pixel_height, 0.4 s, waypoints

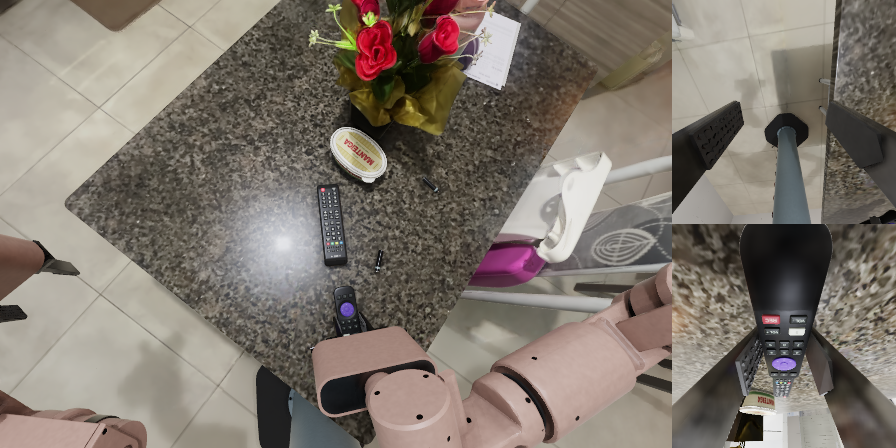R 87 580 -41, -6 94 34, -98 0 -17, 38. L -388 531 14, -1 100 2, 69 -1 73, 82. Camera 625, 11 97 23, 99 -11 0

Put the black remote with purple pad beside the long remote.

R340316049501501502489 L044291093
